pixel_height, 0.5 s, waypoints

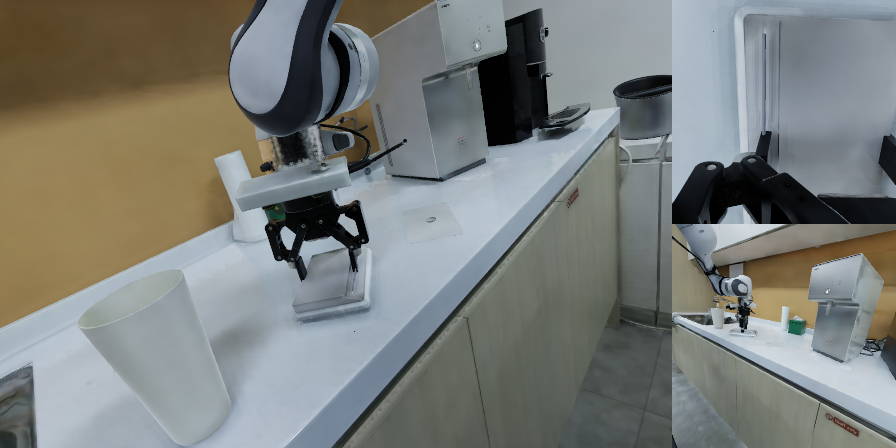R -74 233 471, -1 100 -2, -99 -1 10, 73. Camera 254, -9 32 94, 96 27 0

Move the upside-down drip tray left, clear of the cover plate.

R325276016503502498460
